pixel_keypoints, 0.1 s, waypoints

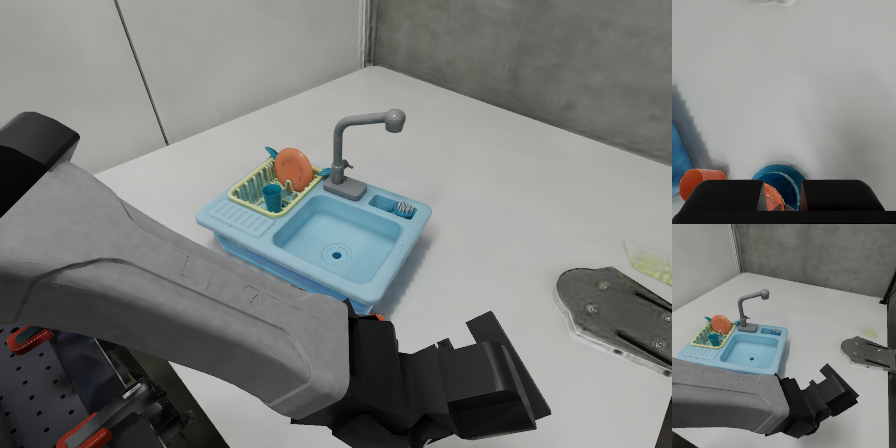R 97 219 460, 46 26 85, 36 82 -45, 2. Camera 568, 0 -73 -68

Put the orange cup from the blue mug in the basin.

R557726350592700381599724383
